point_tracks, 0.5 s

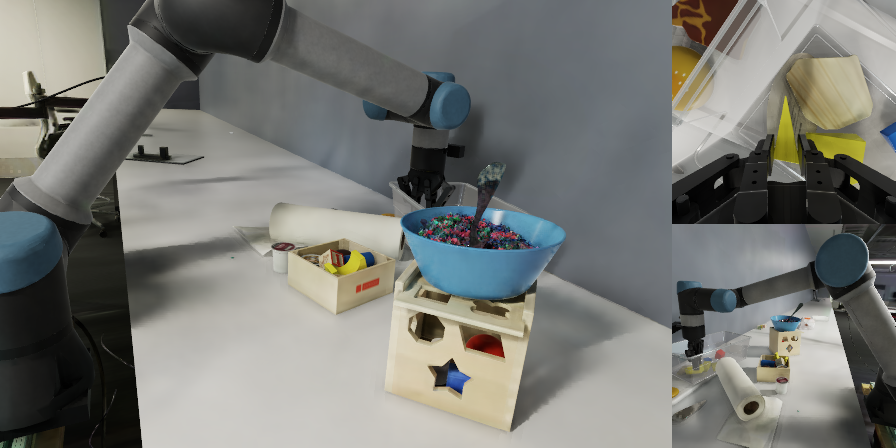R 191 -18 998, -5 95 31, 77 23 -60, 22. Camera 350, 5 -95 -31
0: (427.8, 162.6, 0.961)
1: (413.6, 214.0, 1.010)
2: (430.2, 218.2, 0.985)

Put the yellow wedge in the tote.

0: (427.6, 163.6, 0.962)
1: (411.0, 214.3, 1.015)
2: (432.6, 219.9, 0.982)
